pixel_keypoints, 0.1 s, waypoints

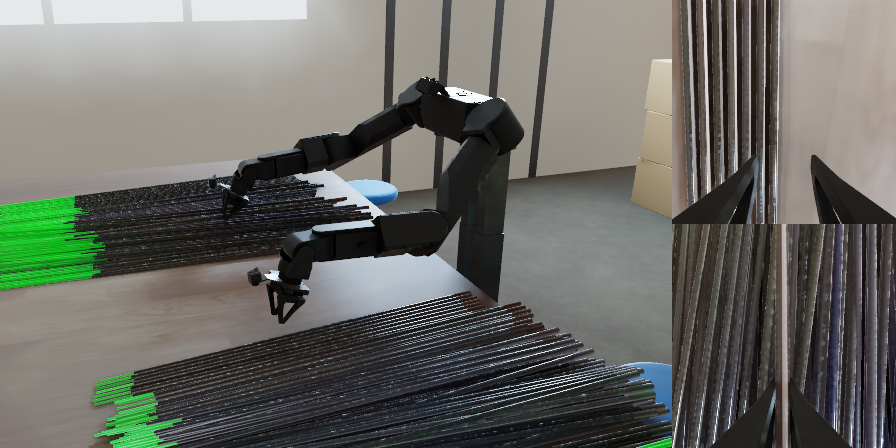R -363 -25 2190, -46 87 16, -33 -33 88, 9. L -135 215 1577, -29 93 22, -46 -34 82, 42. Camera 805, 0 -94 -34

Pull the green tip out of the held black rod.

R404446499388495499388492495 L459576507442636508453655504
